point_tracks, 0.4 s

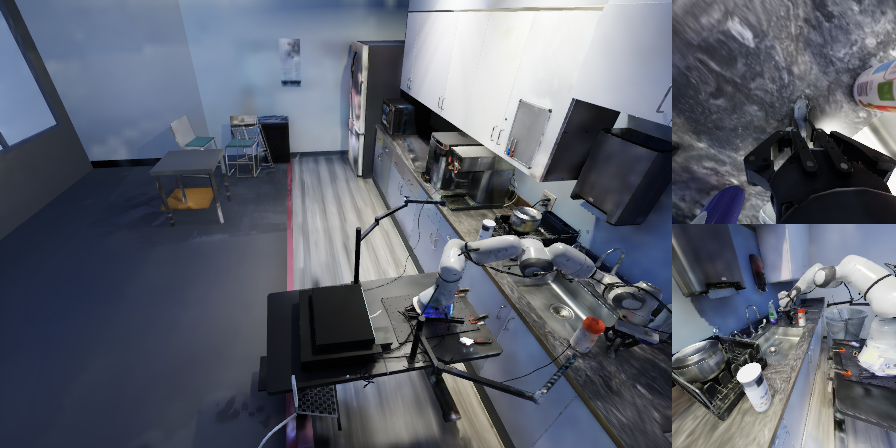R 1267 568 1422, -12 91 40, -81 -32 49, 21. Camera 1280, 0 -83 -56
0: (625.5, 327.7, 1.374)
1: (618.3, 350.3, 1.412)
2: (607.2, 345.8, 1.432)

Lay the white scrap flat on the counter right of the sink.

0: (625.0, 327.2, 1.376)
1: (614.7, 348.5, 1.419)
2: (609.2, 346.2, 1.429)
